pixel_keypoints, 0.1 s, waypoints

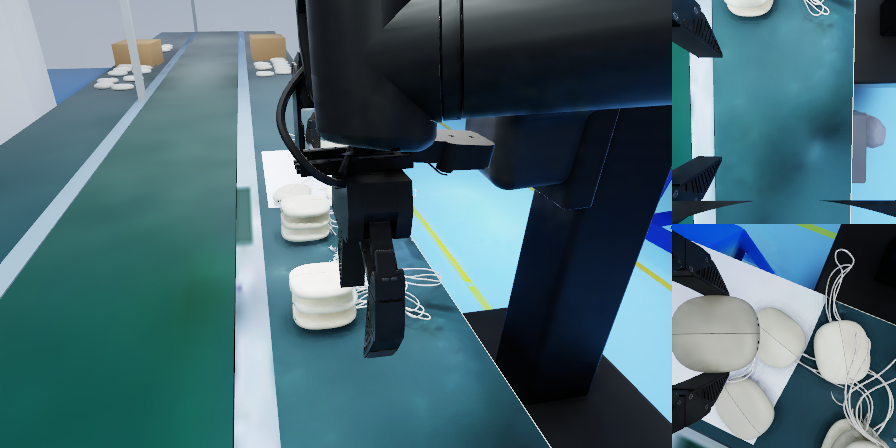R -8 -180 1183, 0 88 47, -83 26 -49, 88. L 28 109 472, -1 90 44, 17 44 -88, 108. Camera 492, 1 -88 -47

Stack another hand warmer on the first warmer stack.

R495324460512395450476400474 L532502498543723504516607495
